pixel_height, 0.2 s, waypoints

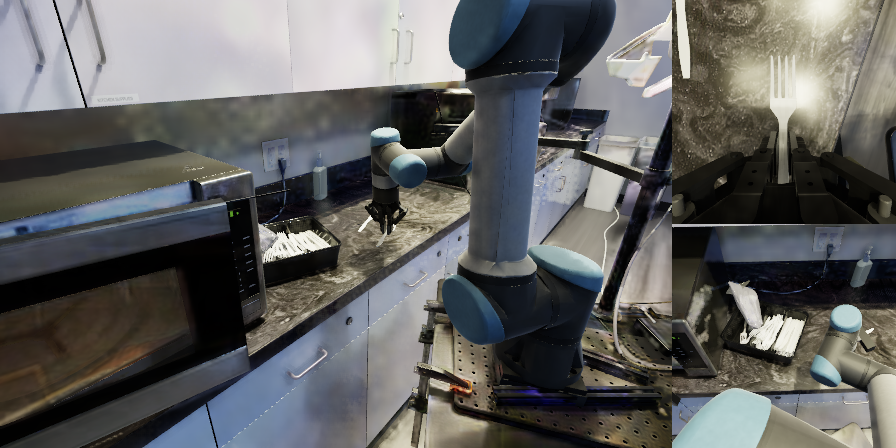R 149 439 938, 9 98 18, 90 0 -43, 9. Camera 508, -1 41 91, 100 1 0

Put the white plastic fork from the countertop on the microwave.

R382221096501500500491
